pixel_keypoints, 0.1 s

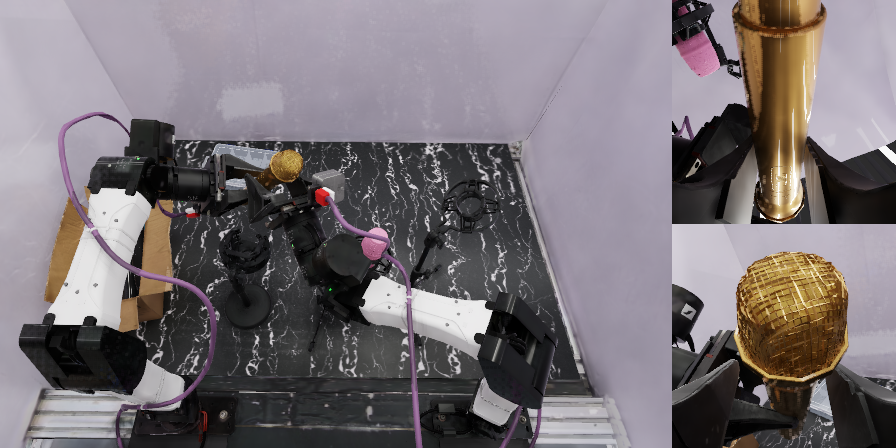R -111 -81 641, -39 -92 9, 77 -27 57, 64. L -131 -70 681, 86 3 51, -8 -98 20, 33. Camera 899, 1 -53 -85

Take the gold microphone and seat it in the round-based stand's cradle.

R460526516409438518455422519 L356432500426432495427449504
